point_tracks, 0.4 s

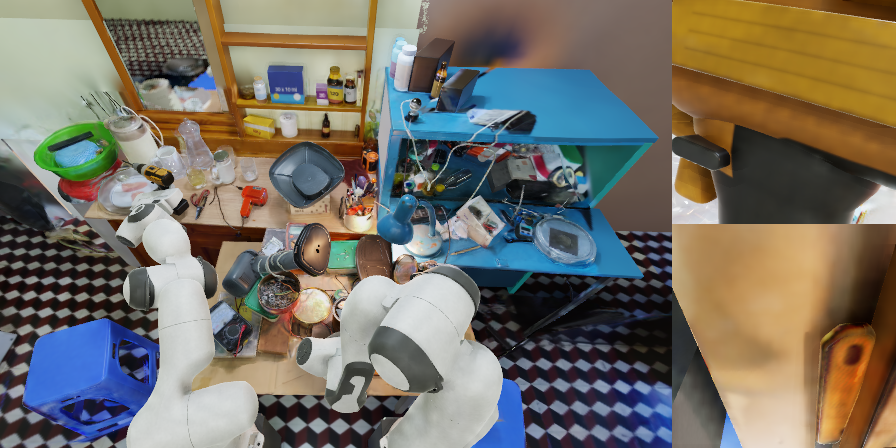R 86 478 1024, 60 53 60, 9 -79 60, 76. L -680 -145 1315, 14 -73 67, 95 -9 -30, 43. Camera 1149, 2 -63 -78
0: (340.7, 367.7, 0.952)
1: (363.0, 395.0, 0.995)
2: (364.3, 361.7, 1.053)
10: (150.1, 208.7, 1.235)
11: (172.1, 186.8, 1.306)
12: (159.5, 188.7, 1.325)

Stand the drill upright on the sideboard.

0: (340.7, 367.7, 0.952)
1: (363.0, 395.0, 0.995)
2: (364.3, 361.8, 1.053)
10: (152.3, 210.7, 1.250)
11: (169.6, 189.7, 1.327)
12: (165.6, 190.2, 1.333)
